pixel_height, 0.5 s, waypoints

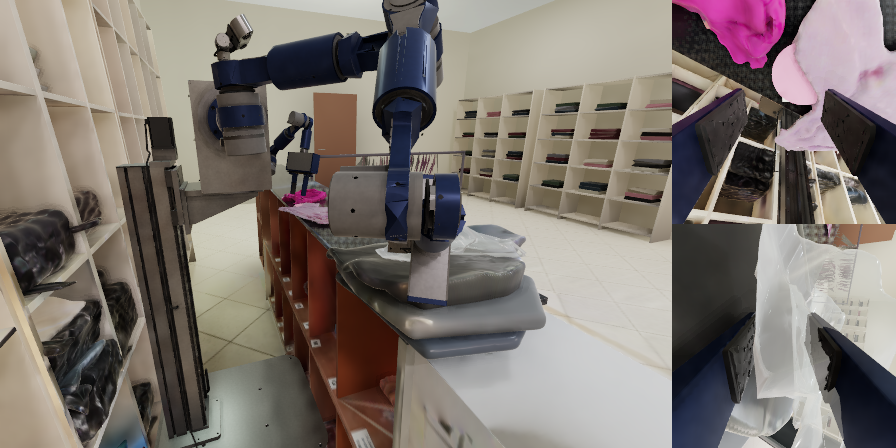R 149 197 499, 22 47 86, 13 -88 45, 33. L -167 252 1383, -16 97 -20, 79 0 -61, 56. Camera 320, 0 28 96, 100 0 0

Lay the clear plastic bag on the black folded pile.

R425254123470500507511 L298192068500500500499
